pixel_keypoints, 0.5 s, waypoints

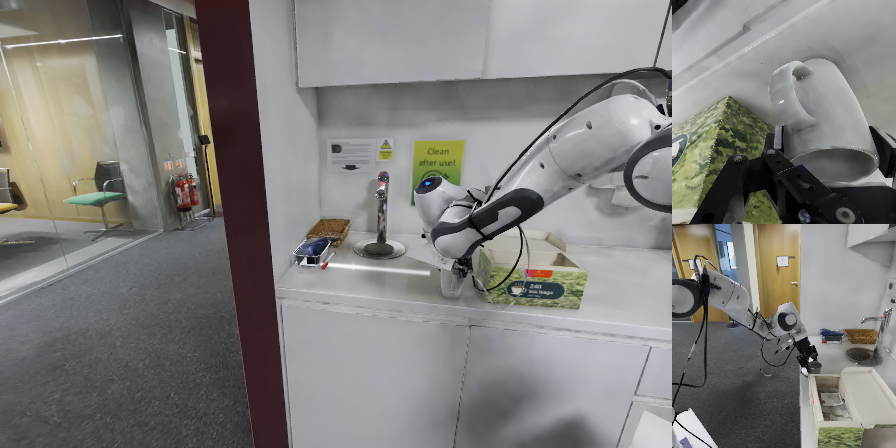R 352 145 986, 38 71 59, -70 -20 69, 69. Camera 535, -2 -95 -31

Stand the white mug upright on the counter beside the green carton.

R608533501622576516607568488
